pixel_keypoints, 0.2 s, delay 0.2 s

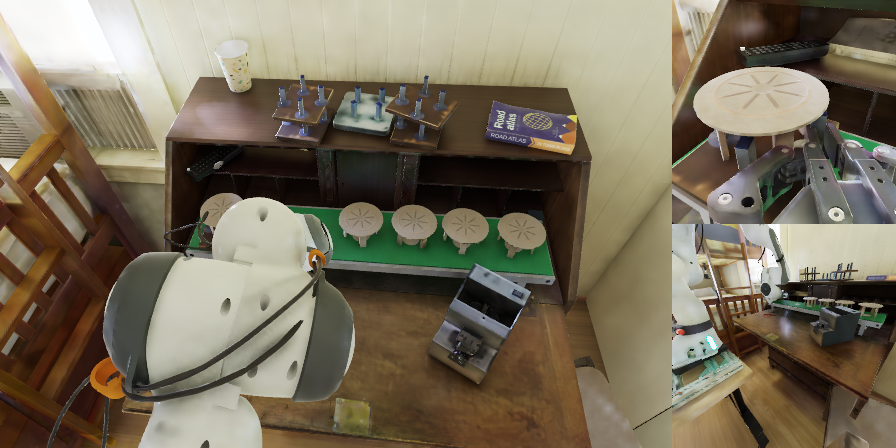R -211 -13 1054, -35 -54 77, 93 -31 21, 14. Camera 947, -4 -63 -77

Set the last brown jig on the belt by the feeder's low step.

R441576439424527446434522444
